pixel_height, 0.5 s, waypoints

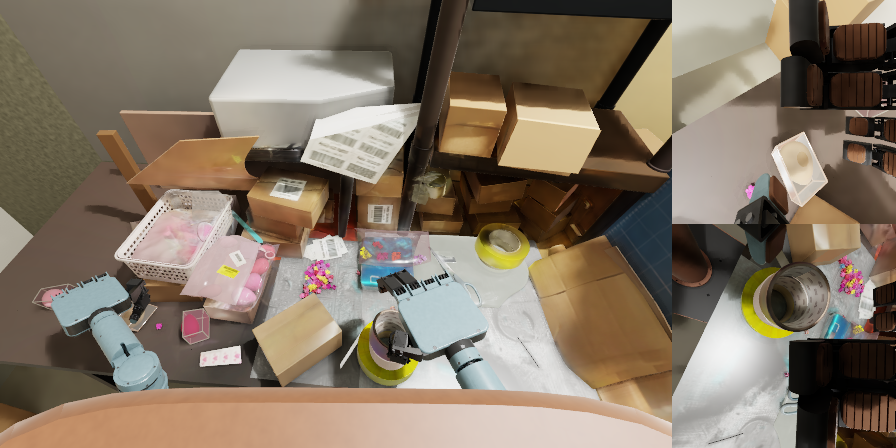R 114 564 247, -1 100 -2, -12 -2 -99, 106, tips -76 -55 120, -107 -175 113, -83 -187 109, -14 -82 62, 5 -92 52. L -496 667 325, -5 98 -17, -94 1 35, 77, tips -76 68 112, -90 155 115, -66 169 113, -12 82 61, 8 92 53. Base. Camera 748, -1 75 66, 100 1 0

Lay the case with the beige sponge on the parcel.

R417326191500500500503t500500500i500500500m500500500l500500500 L122313066502499499501t500500500i500500500m500500500r500500500l500500500 B500500501
